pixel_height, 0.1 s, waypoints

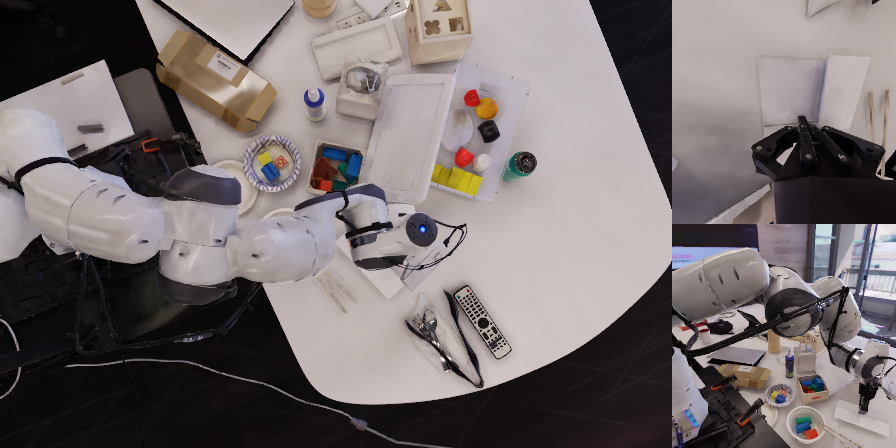R 127 1326 13, -13 98 -12, -72 -17 -67, 0. Camera 1342, 0 100 6, 100 0 0

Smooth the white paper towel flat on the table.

R382252004500500500501
